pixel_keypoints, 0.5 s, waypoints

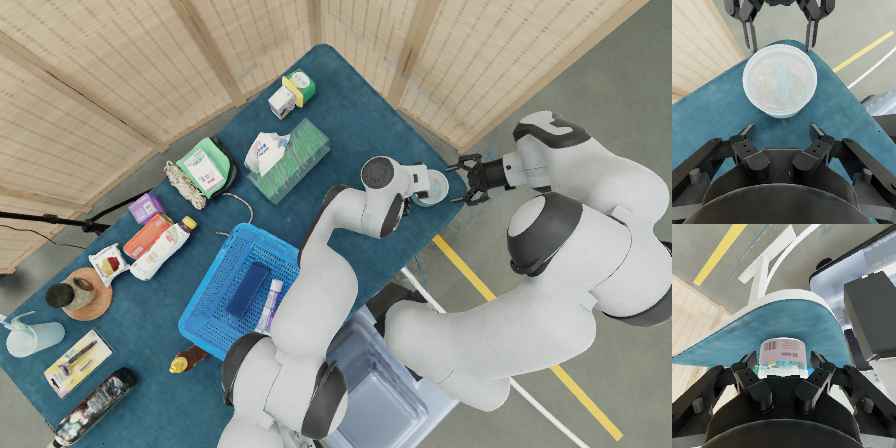R 345 -116 990, -76 18 62, 15 98 -10, 85. L 206 -94 989, 37 4 93, 13 99 -9, 85. Camera 1016, 0 -10 -99

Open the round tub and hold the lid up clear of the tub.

R656426498611415499618471497 L563443490575480489569424491
